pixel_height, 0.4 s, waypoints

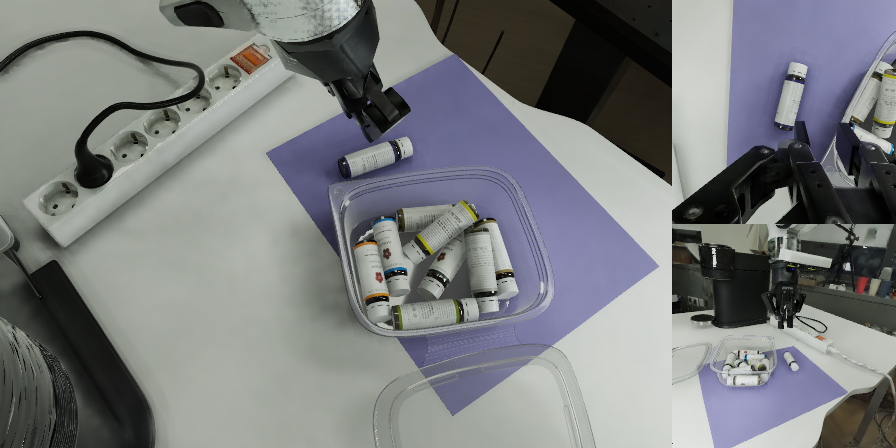R 26 431 327, 26 96 14, 58 -4 -82, 27. Camera 555, 0 89 46, 100 0 0

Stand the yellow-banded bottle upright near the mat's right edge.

R415180116515509484505
